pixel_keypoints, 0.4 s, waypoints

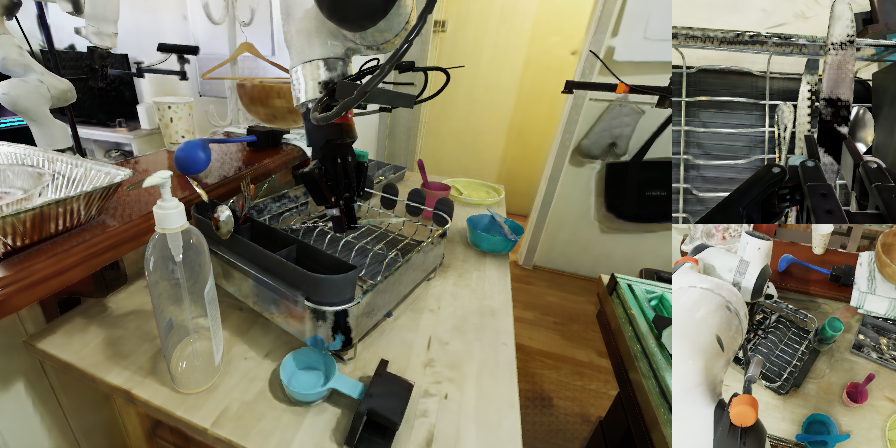R 13 -2 511, 16 98 13, -62 20 -76, 18. Camera 380, 4 -90 -44

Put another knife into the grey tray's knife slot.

R502343490519467475511470502
